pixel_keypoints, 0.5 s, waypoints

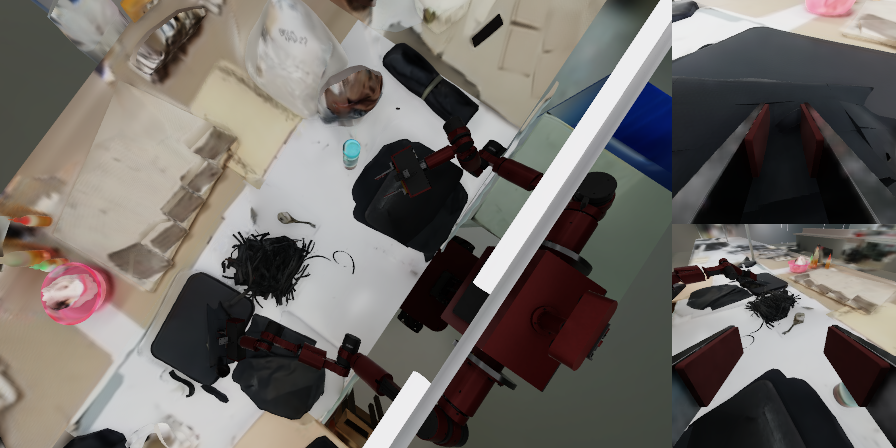R 169 -134 967, -82 40 41, -43 -90 4, 66. L -513 493 1199, -82 6 56, -4 -100 5, 24. Camera 1290, 0 -4 -100

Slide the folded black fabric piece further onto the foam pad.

R578420500553463500541427500 L396673500381660499380671500
